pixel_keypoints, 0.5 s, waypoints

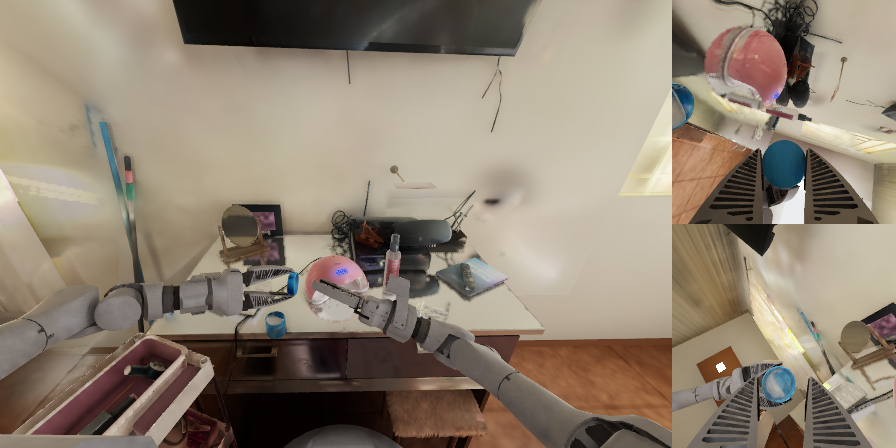R -37 154 684, -91 -35 21, 16 14 98, 62. L -124 151 690, 88 -2 48, 5 -99 -14, 57. Base. Camera 626, 0 -89 -45

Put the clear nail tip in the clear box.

R550639487509612603519613535 L402593501452589513440616525 B500500500
